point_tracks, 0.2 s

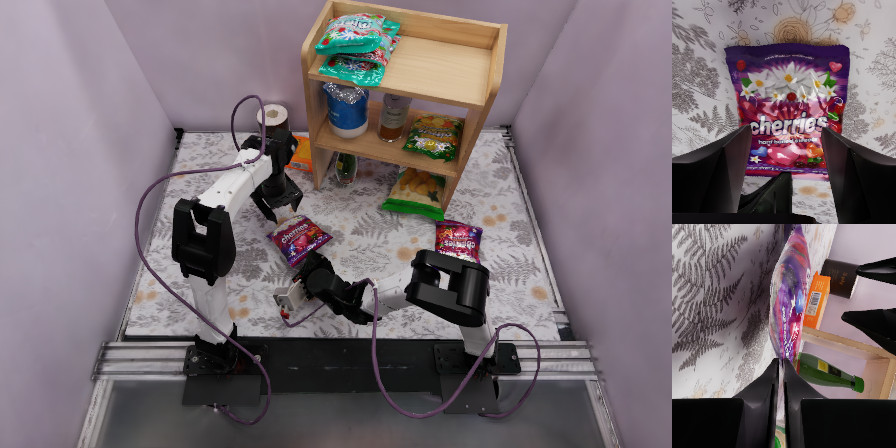R -69 83 981, -58 -41 70, -25 -73 -63, 2. L -143 -31 1000, -10 38 92, 78 -54 31, 58. Camera 951, -2 -51 -86
0: (336.6, 278.3, 0.897)
1: (311.4, 258.1, 0.988)
2: (308.9, 252.4, 0.974)
10: (281.7, 192.1, 0.889)
11: (295.0, 205.0, 1.012)
12: (271.1, 220.2, 0.988)

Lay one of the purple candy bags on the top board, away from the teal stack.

0: (338.4, 276.9, 0.872)
1: (312.4, 253.1, 0.959)
2: (310.4, 248.0, 0.945)
10: (280.5, 189.6, 0.882)
11: (294.1, 203.8, 1.004)
12: (270.0, 218.7, 0.979)
